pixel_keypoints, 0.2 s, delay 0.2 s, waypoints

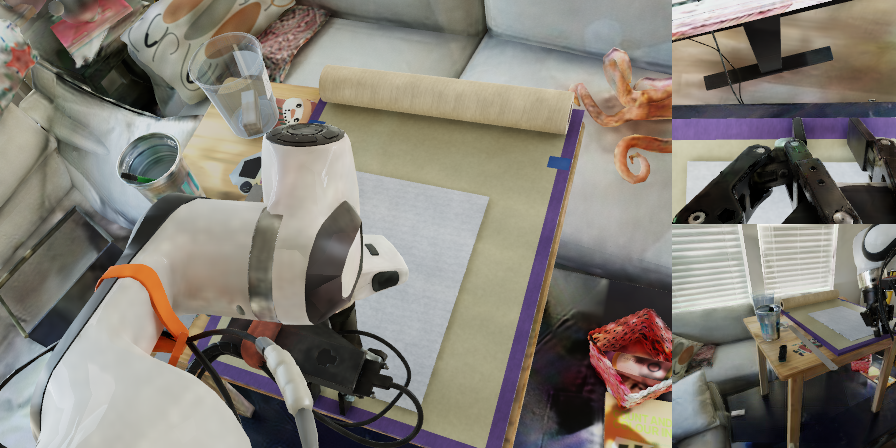R -7 203 723, 6 82 57, -91 -20 37, 37. Camera 724, -22 -52 -82

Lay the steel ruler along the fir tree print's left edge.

R494624517523748513476725515
